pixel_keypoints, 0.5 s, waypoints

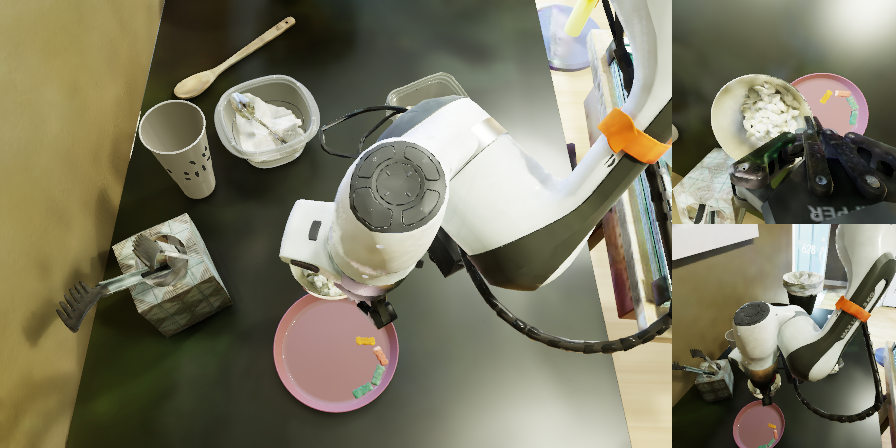R 24 89 704, -6 33 94, 50 82 -26, 5. Camera 817, 0 -45 -89

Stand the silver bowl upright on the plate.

R520678504506685502515705504
